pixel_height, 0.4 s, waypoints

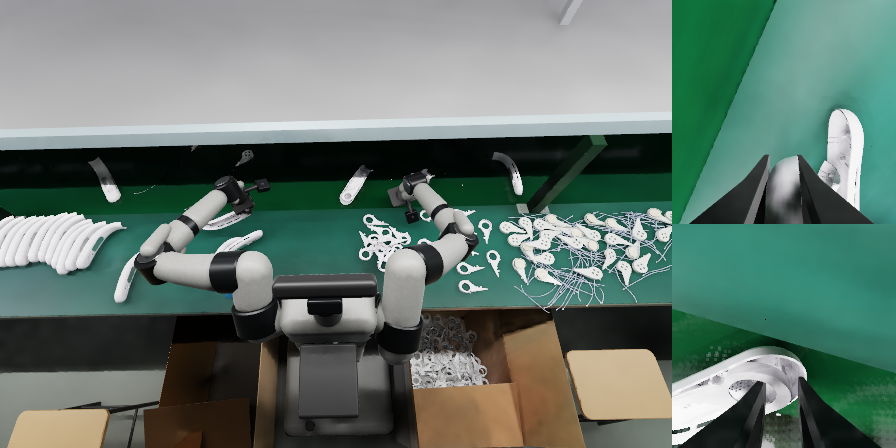R 224 1182 727, 2 93 37, -95 14 -28, 20. L -332 1088 627, 10 99 6, 47 0 -88, 17. Camera 1194, -2 89 46, 100 2 0

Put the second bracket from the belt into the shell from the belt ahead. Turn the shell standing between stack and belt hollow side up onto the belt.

R400196040500503504501 L250202128514504492483
